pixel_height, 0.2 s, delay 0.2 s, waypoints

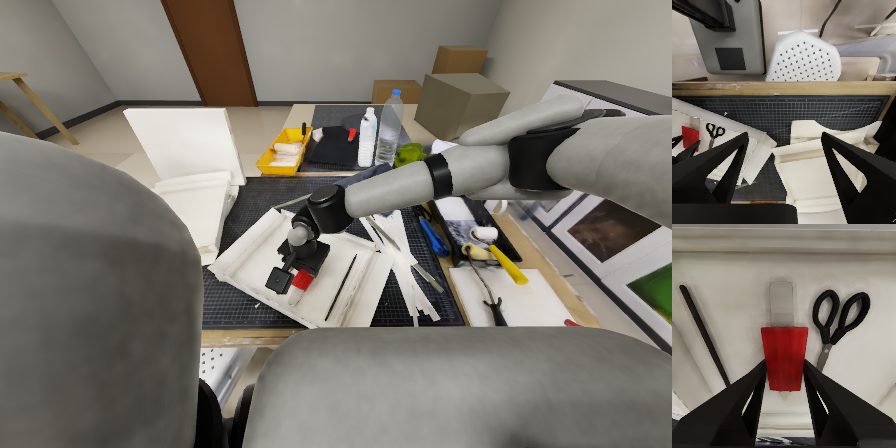R -71 456 284, 0 100 0, -90 0 43, 43. L -347 333 160, 0 100 1, -100 0 -1, 89. Base. Camera 488, 0 71 70, 100 0 0

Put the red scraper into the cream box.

R308272026500500500497 L129295155499499499500 B500500500
